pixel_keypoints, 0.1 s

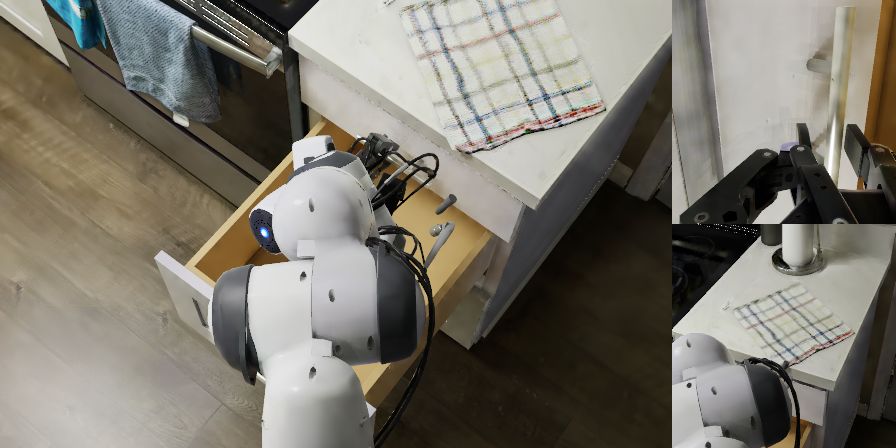R 84 -114 1632, 53 -36 77, -35 73 58, 32. Camera 1296, 0 -43 -90

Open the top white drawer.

R514436506555384507545417505
